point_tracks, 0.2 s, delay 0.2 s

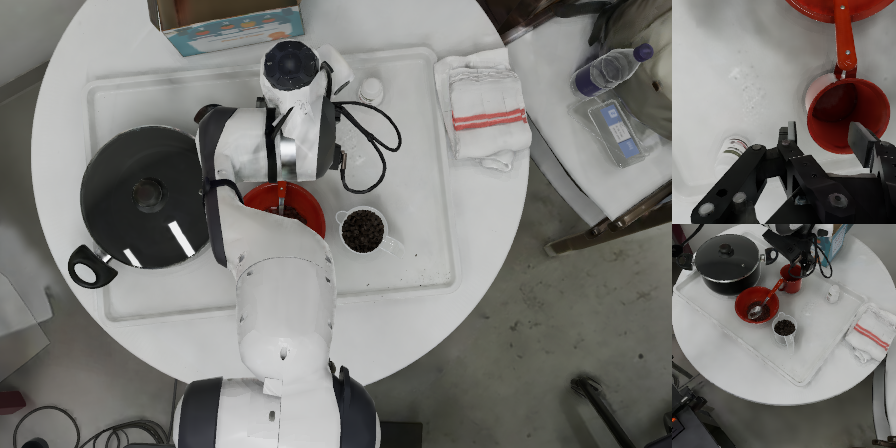R -58 -172 1369, 0 8 100, -99 -11 1, 50. Camera 1485, 0 -8 -100
0: (297.8, 104.5, 1.249)
1: (321.9, 123.2, 1.368)
2: (280.3, 118.7, 1.369)

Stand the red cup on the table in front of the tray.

0: (299.1, 103.0, 1.248)
1: (323.7, 122.0, 1.367)
2: (281.9, 117.9, 1.368)
